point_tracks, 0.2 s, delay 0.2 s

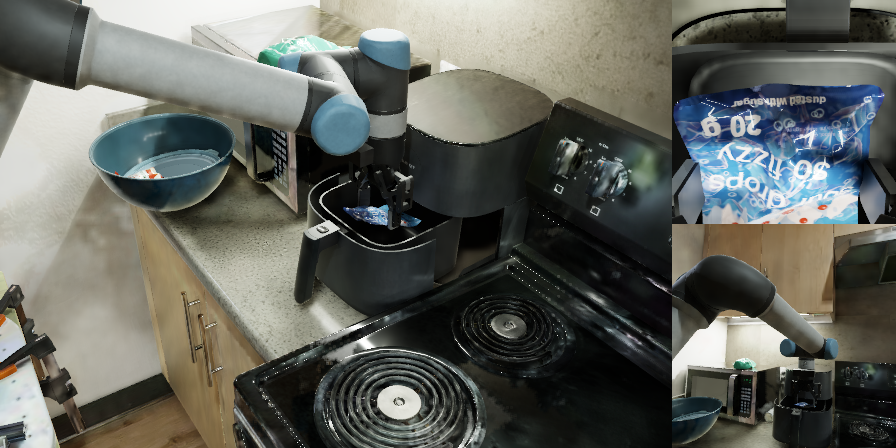R 72 -21 1156, 0 83 56, -59 -45 67, 70. Camera 787, 0 -83 -56
0: (381.0, 148.1, 1.089)
1: (395.8, 223.4, 1.126)
2: (361.9, 199.9, 1.186)

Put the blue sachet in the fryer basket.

0: (381.2, 190.9, 1.139)
1: (395.3, 252.1, 1.197)
2: (376.7, 238.3, 1.231)
